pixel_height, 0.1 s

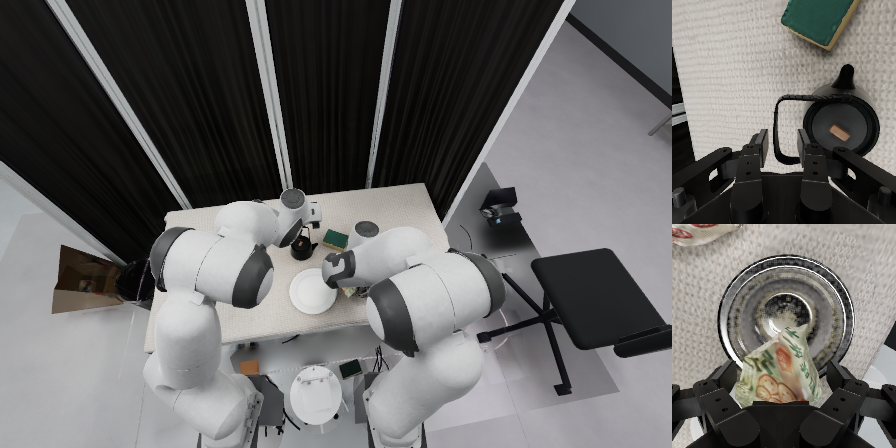R 82 1064 449, -6 100 -5, 42 -2 -91, 85. L -127 1035 656, -5 95 30, 12 30 -95, 30. Camera 1133, 2 84 55, 100 -2 0

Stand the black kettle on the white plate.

R352280062500496500499 L299227086502500499501
